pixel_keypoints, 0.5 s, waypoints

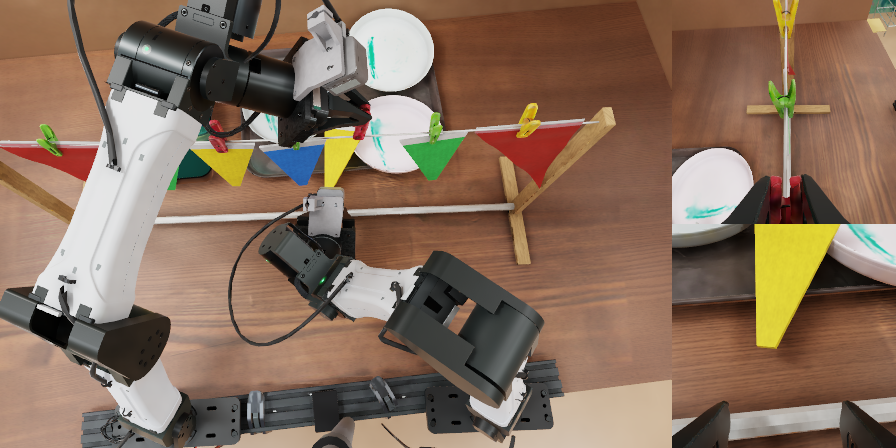R -10 -18 856, 11 -61 79, 99 5 -9, 49. L 27 -131 552, 86 11 50, 5 95 -30, 15. Camera 853, 0 -32 -95

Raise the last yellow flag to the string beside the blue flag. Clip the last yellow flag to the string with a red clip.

R486530516475465513515467512 L427293500524344504523321496
